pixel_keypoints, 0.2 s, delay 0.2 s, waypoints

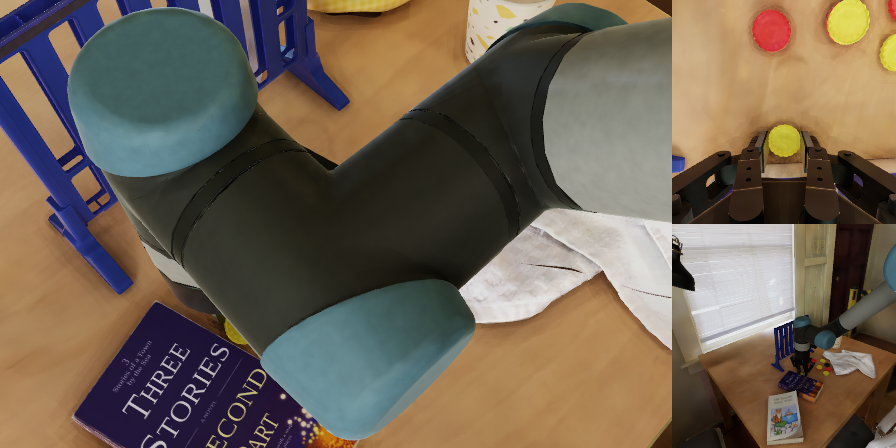R -74 73 538, -1 45 89, 85 48 -24, 29. Camera 536, 1 -45 -89

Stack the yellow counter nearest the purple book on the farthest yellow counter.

R397531468406618469429639481
